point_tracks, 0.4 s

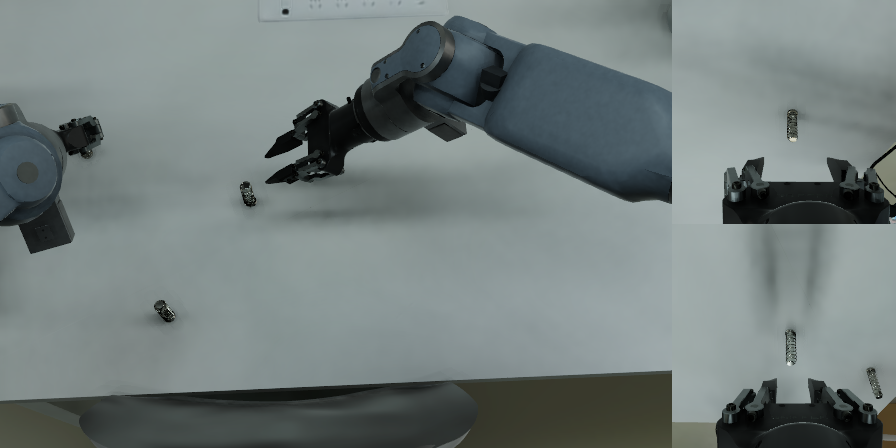R -81 -73 953, -70 29 65, 5 93 -36, 34. L -350 -114 956, -17 -24 95, -95 28 -10, 70. Camera 968, 0 -37 -93
0: (338.9, 132.1, 0.875)
1: (271.7, 147.9, 0.962)
2: (272.5, 186.0, 0.943)
10: (43.2, 147.9, 0.842)
11: (27.0, 143.9, 0.952)
12: (96.7, 124.9, 0.961)

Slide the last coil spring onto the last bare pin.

done
